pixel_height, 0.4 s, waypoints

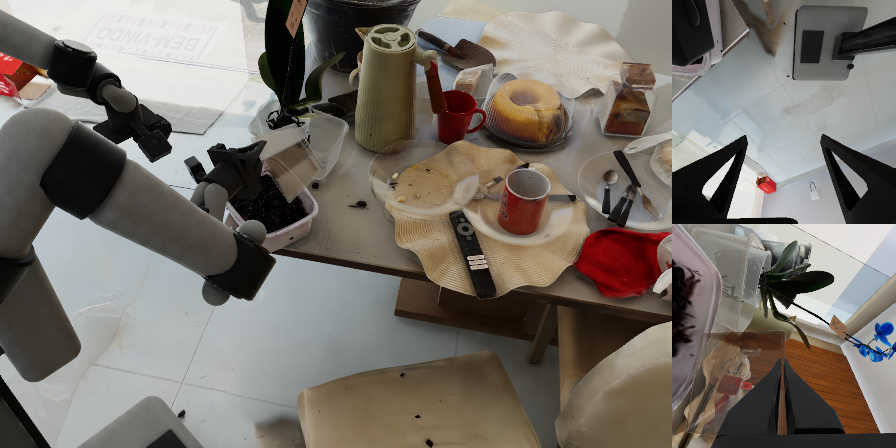R -135 806 941, 53 -1 85, -29 -94 17, 3. L -368 845 943, -1 100 -1, -71 -1 -70, 89. Camera 990, 0 73 68, 100 0 0

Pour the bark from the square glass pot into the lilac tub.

R284138190484513544497 L137162144
